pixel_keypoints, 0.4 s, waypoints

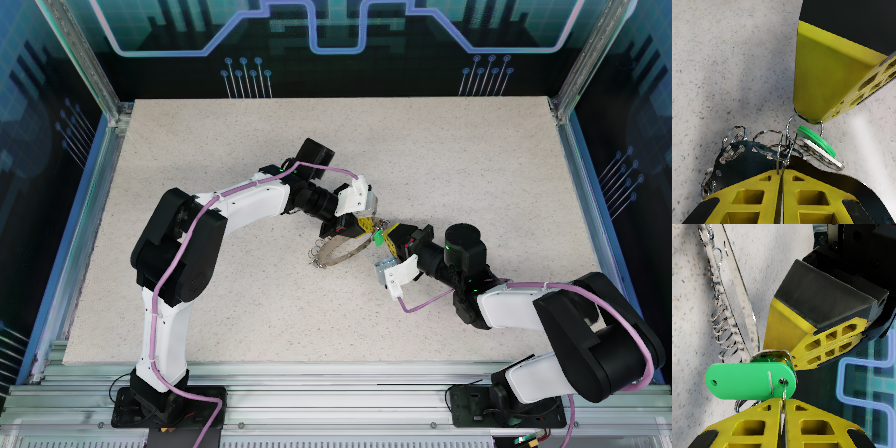R 103 20 953, -68 -41 60, -20 -69 -70, 3. L 63 8 979, 81 40 43, -16 85 -50, 2. Camera 953, -1 -50 -86

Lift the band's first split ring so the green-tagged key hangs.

R600556492549519487548510491 L477466490530504484531494481
